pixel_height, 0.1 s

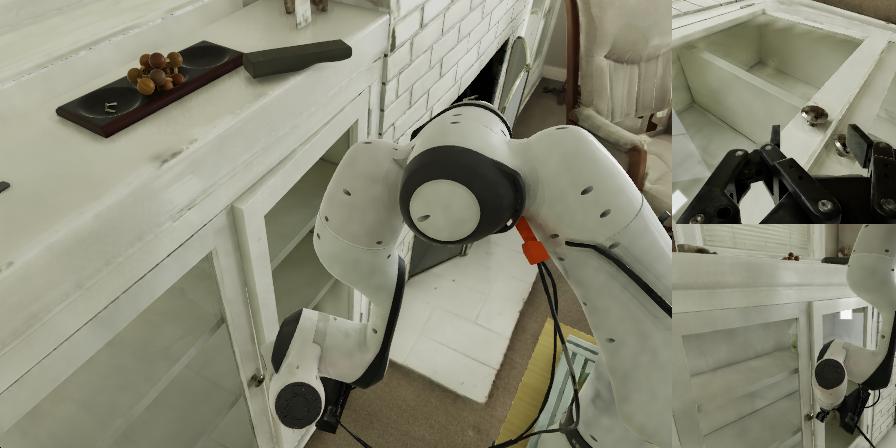R -93 932 572, -12 76 65, -35 58 -74, 59. Camera 1088, 0 67 74, 100 0 0

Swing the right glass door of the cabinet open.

R285370114501497504501
